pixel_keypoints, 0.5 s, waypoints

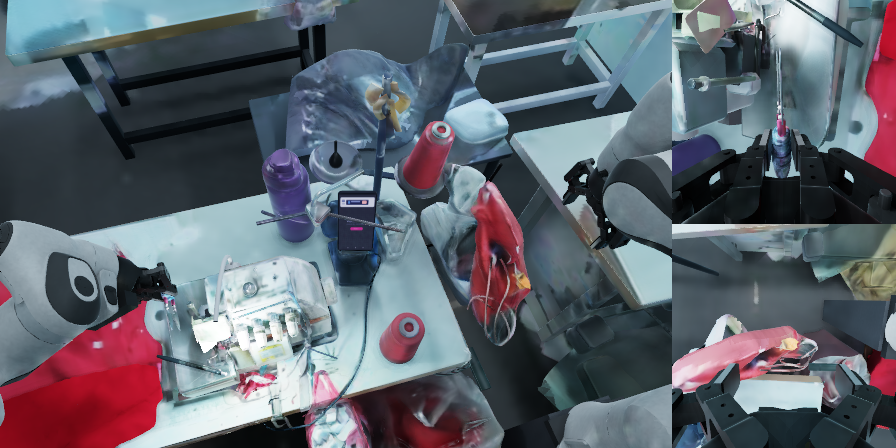R 430 -3 836, 2 49 87, 30 83 -47, 85. L -331 131 922, 38 32 87, -86 47 20, 19. Camera 1048, 0 -49 -87

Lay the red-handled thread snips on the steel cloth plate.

L293584544333608537342601541
